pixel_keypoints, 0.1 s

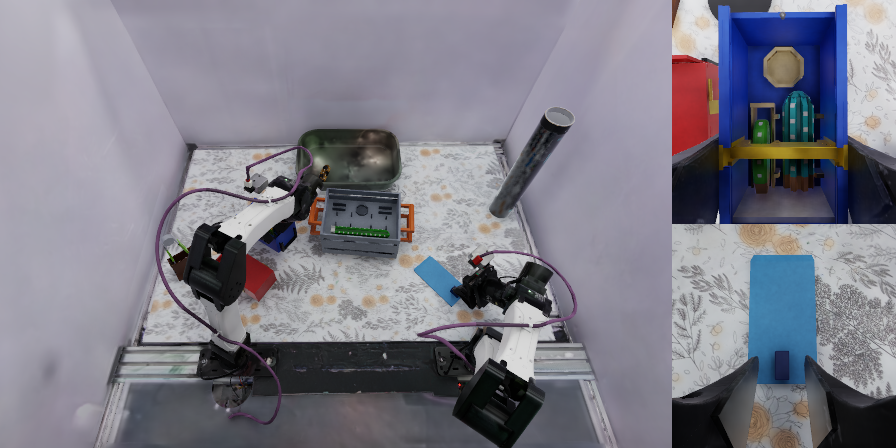R 336 162 965, -52 -26 81, 78 -54 33, 40. L -185 2 1012, -62 6 78, 57 -66 50, 82. Camera 975, -1 -54 -84

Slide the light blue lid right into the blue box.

R664620500616601499633579501 L455505465447485466425511485
